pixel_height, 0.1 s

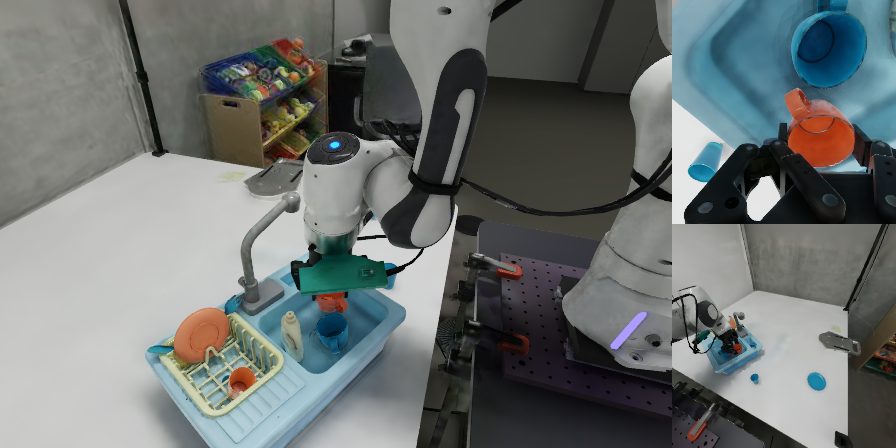R -13 539 547, -3 98 21, -99 0 -13, 59. Camera 640, 0 57 82, 100 0 0

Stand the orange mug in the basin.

R328297091501500500460
